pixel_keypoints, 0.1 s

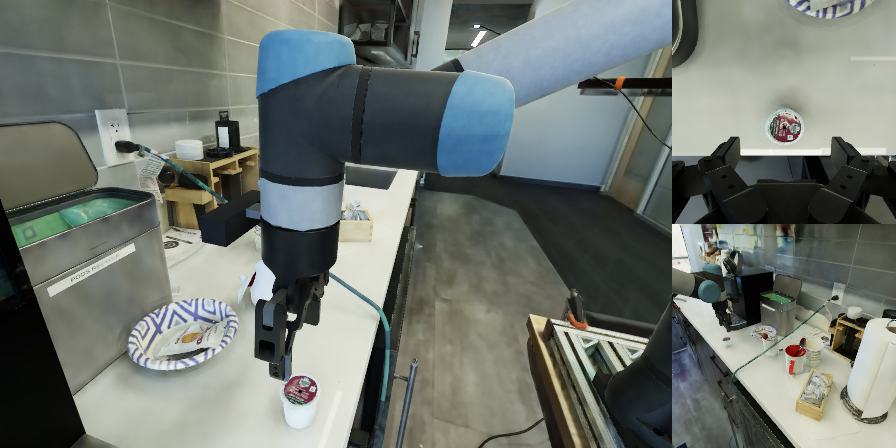R -44 133 368, -7 92 39, 28 -36 89, 81. Camera 385, 5 -92 -39

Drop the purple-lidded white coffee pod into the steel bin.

R468569522448760514483658521
